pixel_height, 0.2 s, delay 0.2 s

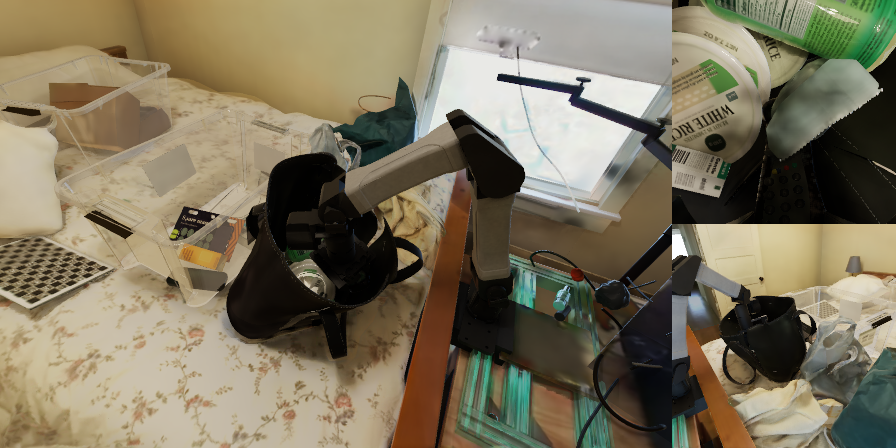R 83 562 488, 14 92 37, 74 -35 58, 54. Camera 677, 4 63 77, 100 -6 0

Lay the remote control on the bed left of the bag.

R355282160495504514459
